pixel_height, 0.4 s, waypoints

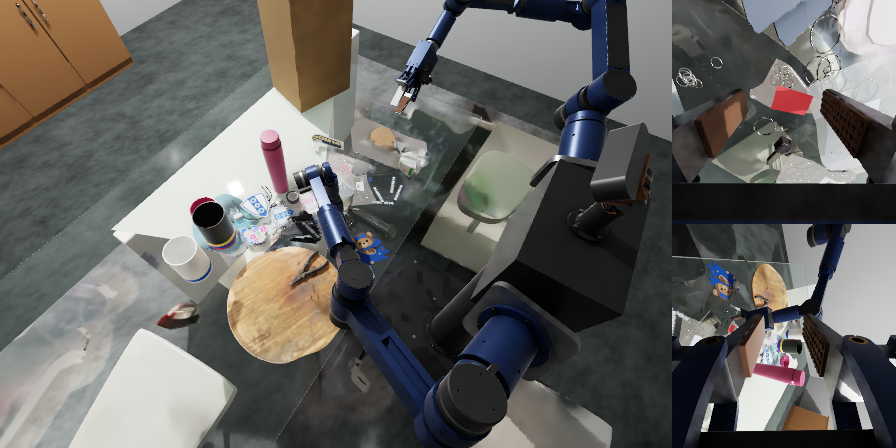R 181 668 787, -49 48 -73, -45 -86 -26, 35. L -2 1048 654, 6 98 20, -42 -16 89, 64. Camera 1066, 0 86 50, 100 0 0

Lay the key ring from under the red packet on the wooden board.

R398105398500500500501 L335211038500500500502
